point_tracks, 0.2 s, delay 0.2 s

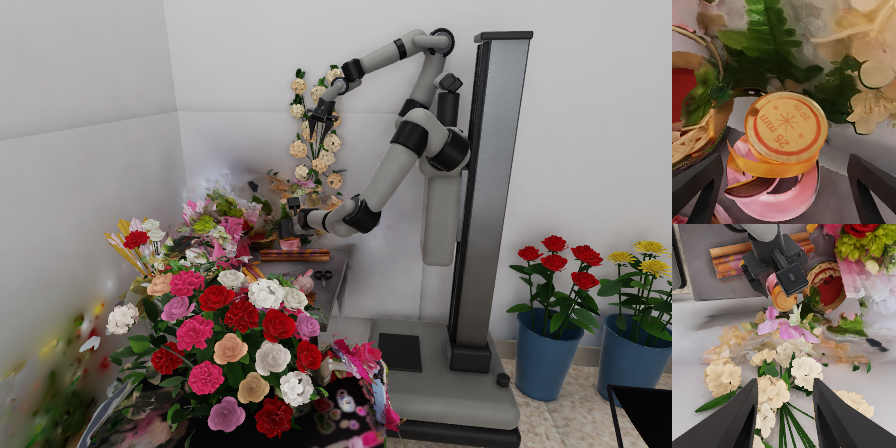R -66 -289 1390, -29 89 36, -95 -32 3, 34. L -159 28 1528, -24 18 95, 96 -10 26, 77. Camera 631, 0 -94 -34
0: (326.4, 103.8, 1.346)
1: (324.0, 141.3, 1.389)
2: (309.0, 136.4, 1.390)
10: (298.1, 225.7, 1.413)
11: (306.1, 230.1, 1.540)
12: (280.3, 232.7, 1.515)

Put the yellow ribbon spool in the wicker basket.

0: (326.4, 103.8, 1.346)
1: (324.2, 141.4, 1.389)
2: (308.9, 136.3, 1.390)
10: (297.6, 225.9, 1.426)
11: (305.8, 230.1, 1.553)
12: (280.0, 232.7, 1.528)
